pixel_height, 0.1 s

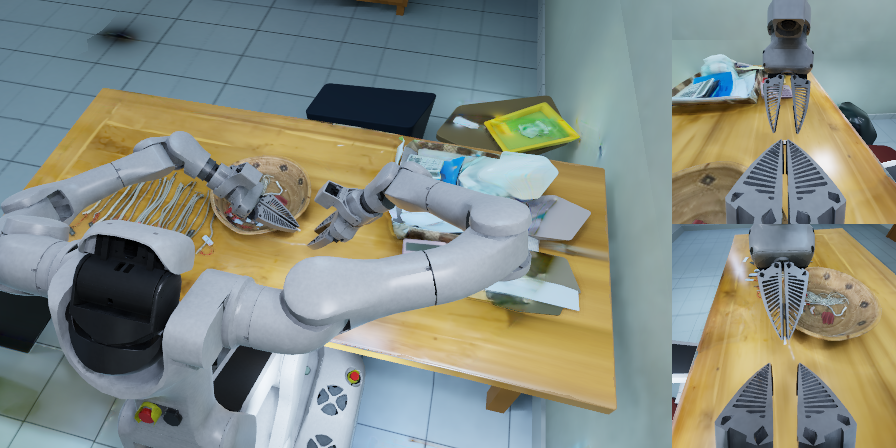R -57 1066 755, -53 83 19, 34 1 94, 42. L -117 1047 778, 78 57 -26, -31 -1 -95, 4. Camera 1150, 0 80 60, 100 1 0

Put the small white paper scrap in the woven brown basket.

R325240080498510499507 L284217110500499500498
